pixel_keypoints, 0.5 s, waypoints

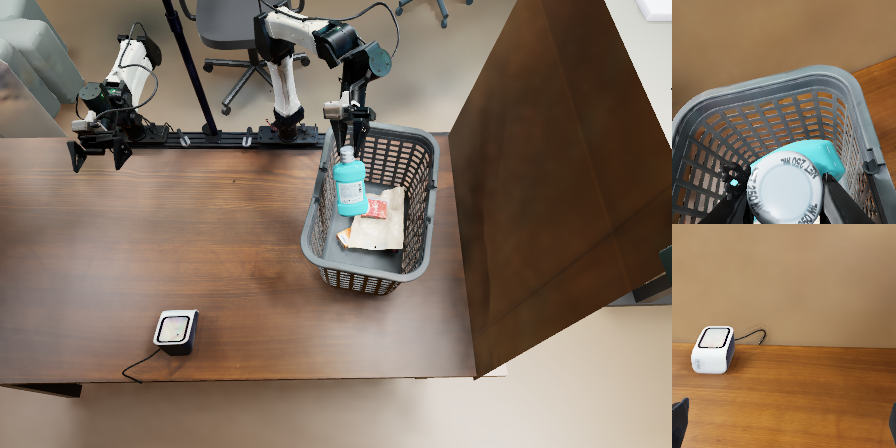R -649 -158 1170, 10 88 -46, -100 9 -4, 104. L 27 -163 962, -10 100 2, -94 -10 33, 34. Camera 1192, 1 -45 -89

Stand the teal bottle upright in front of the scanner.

R270362500 L487300471467374440475376450
